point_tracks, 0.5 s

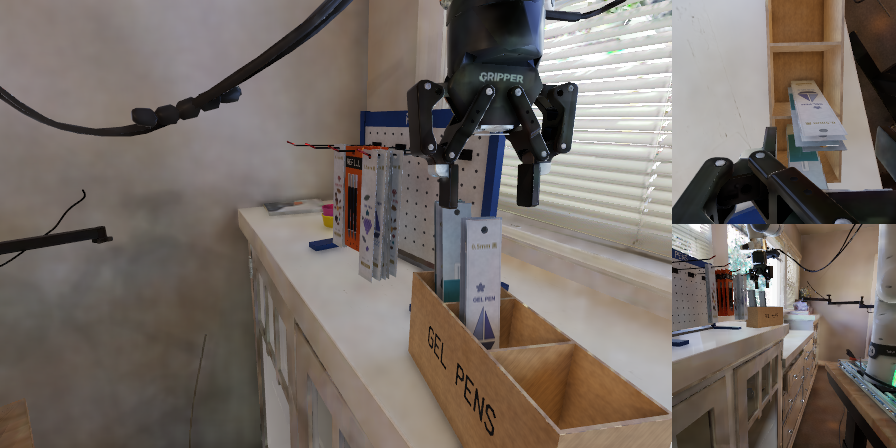R 134 -20 321, 2 99 12, -99 4 -12, 70. Camera 272, 0 -96 -27
0: (492.5, 58.3, 0.306)
1: (535.8, 199.6, 0.326)
2: (439.4, 202.6, 0.315)

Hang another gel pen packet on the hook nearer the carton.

0: (497.0, 86.3, 0.304)
1: (541.1, 226.5, 0.324)
2: (445.3, 231.7, 0.311)
